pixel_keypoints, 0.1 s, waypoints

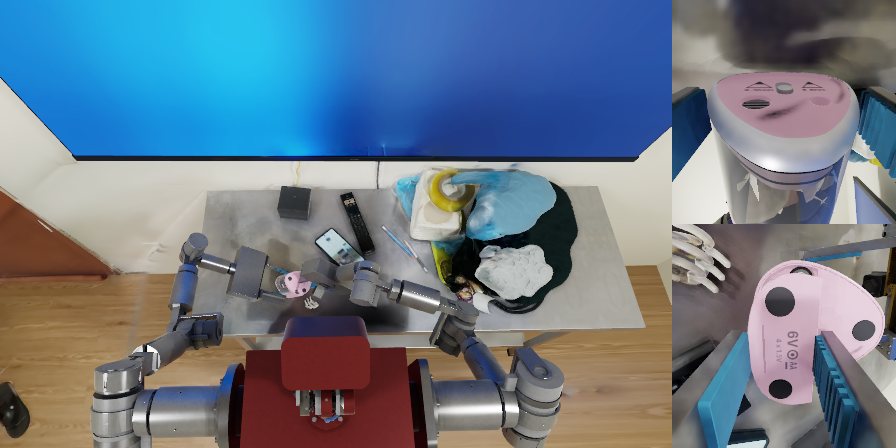R -83 173 1267, -55 22 81, -79 -45 -41, 32. L -164 188 1327, 85 32 42, 14 -90 41, 72. Camera 1311, 1 -44 -90

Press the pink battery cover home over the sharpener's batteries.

R494579500478590499466582501 L413575500450579494446603507
